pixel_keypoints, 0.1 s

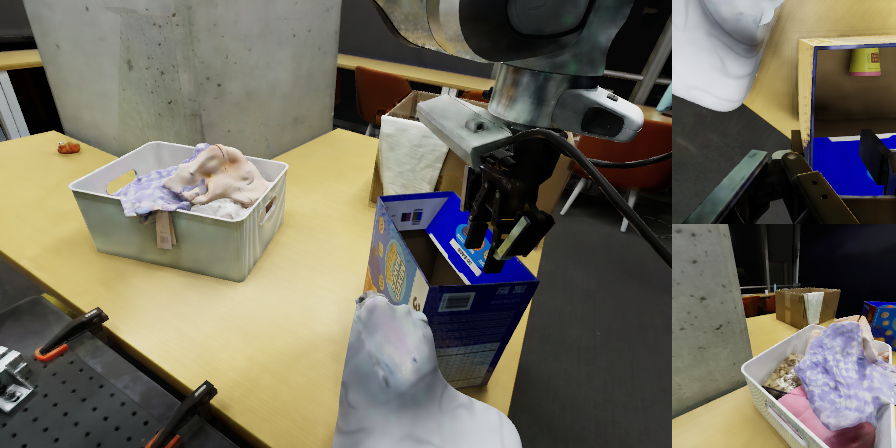R 186 36 470, -8 84 53, -16 -54 83, 46. Camera 544, 7 -84 -54

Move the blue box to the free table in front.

R686414479669573482640525483
